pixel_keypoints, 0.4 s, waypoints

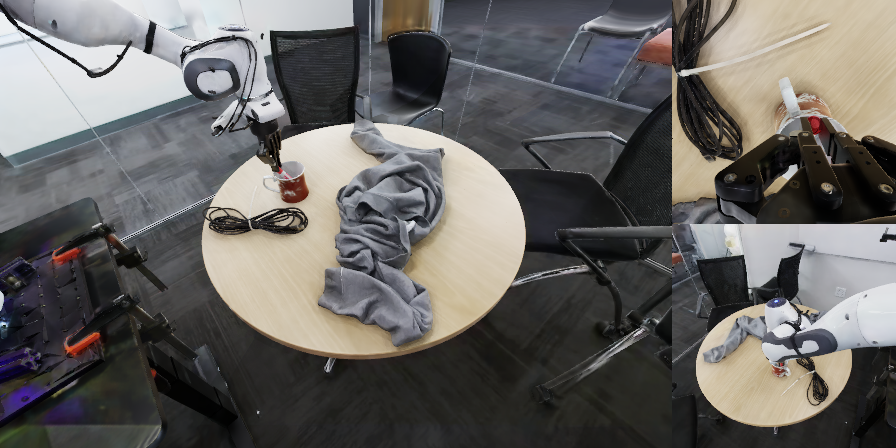R -176 -171 851, 9 69 72, 18 -72 67, 16. Camera 595, -9 -68 -73

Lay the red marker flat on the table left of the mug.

R401288417420358427422353416
